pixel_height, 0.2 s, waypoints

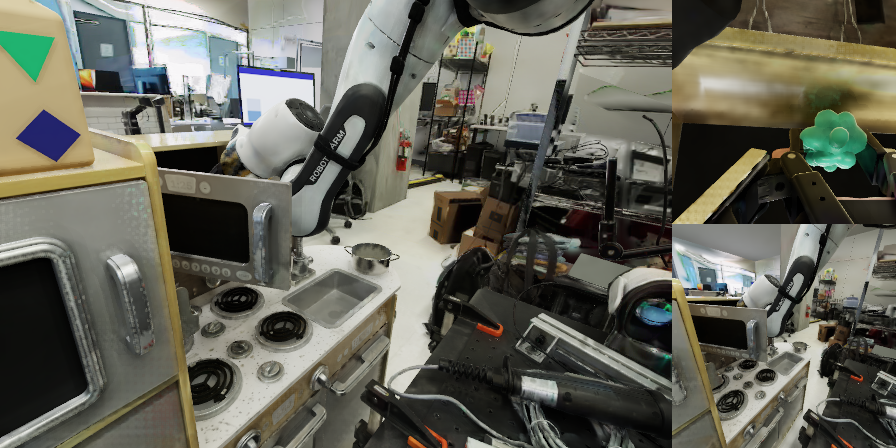R -286 237 647, -71 62 34, -43 0 -90, 40. Camera 511, 2 36 93, 100 -5 0

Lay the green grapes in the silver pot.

R193209278500500501461
